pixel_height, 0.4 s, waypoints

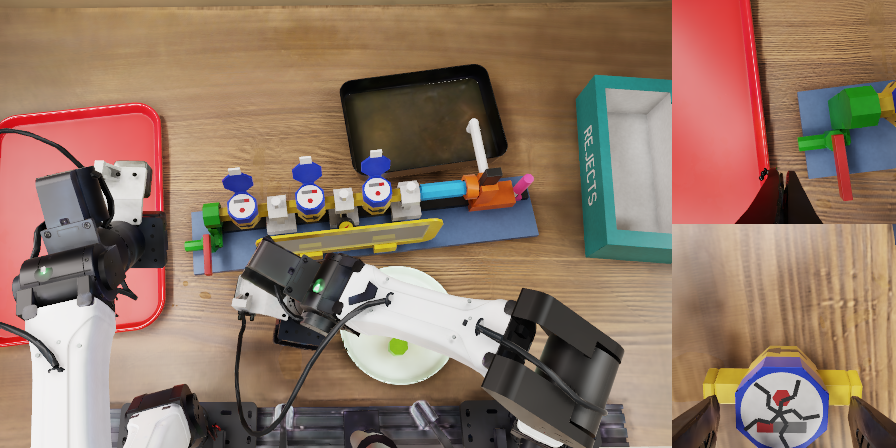R -63 850 137, -26 96 4, 13 -1 99, 63. L -258 733 237, 0 86 51, 100 0 1, 3. Camera 906, 0 95 31, 100 0 0

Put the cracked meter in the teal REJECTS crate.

R294315047499501500501 L147227173500500500501
